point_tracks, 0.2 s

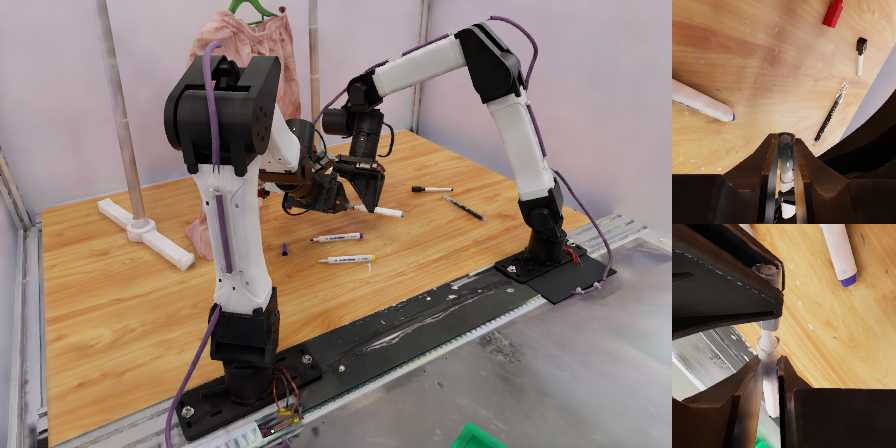R 67 -37 918, -21 98 -6, 28 12 95, 12. L 9 -41 930, 29 19 94, 24 -96 12, 11. Camera 532, 0 -85 -52
0: (380.5, 149.2, 0.925)
1: (367.1, 204.6, 0.903)
2: (370.3, 207.0, 0.933)
10: (321.4, 189.2, 0.818)
11: (341.9, 197.1, 0.932)
12: (338.4, 211.4, 0.928)

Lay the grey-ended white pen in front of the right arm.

0: (379.7, 149.6, 0.926)
1: (366.8, 205.4, 0.910)
2: (368.9, 206.9, 0.929)
10: (322.4, 189.3, 0.817)
11: (342.7, 200.0, 0.930)
12: (340.3, 209.2, 0.927)
